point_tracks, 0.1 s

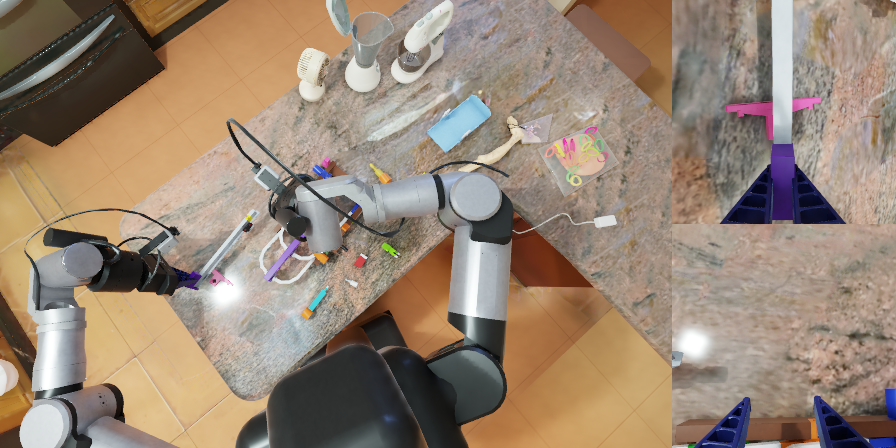R -130 -79 877, -41 -25 88, 62 -78 7, 42. L -365 137 872, 51 17 85, 69 50 -52, 14. Camera 960, 0 -17 -99
0: (299.9, 202.0, 0.772)
1: (277.2, 202.2, 0.875)
2: (292.5, 183.6, 0.879)
10: (145.9, 276.0, 0.770)
11: (195.2, 281.8, 0.863)
12: (188.8, 274.0, 0.881)

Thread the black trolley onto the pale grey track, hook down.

0: (299.8, 201.7, 0.771)
1: (276.8, 202.1, 0.874)
2: (292.4, 183.2, 0.879)
10: (142.7, 284.1, 0.760)
11: (192.2, 282.0, 0.859)
12: (188.3, 276.9, 0.868)
